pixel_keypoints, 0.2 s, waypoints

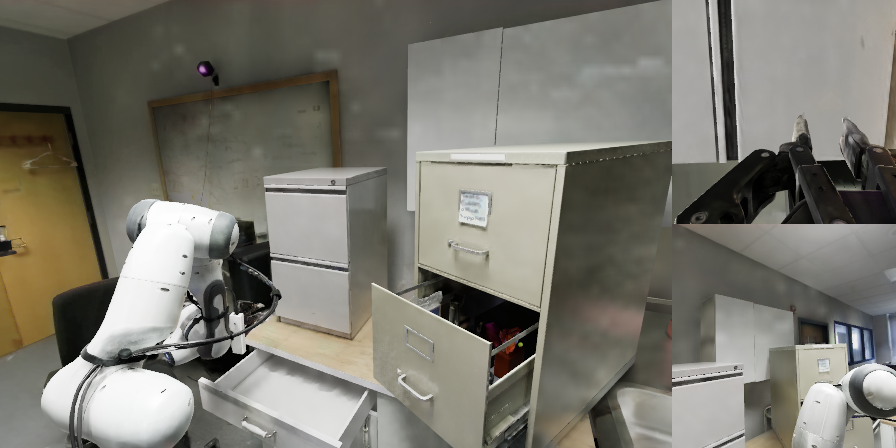R -286 321 1212, 56 -16 81, 0 98 20, 31. Camera 806, -4 -97 -24

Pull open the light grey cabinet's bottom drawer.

R401628564423592549427612558
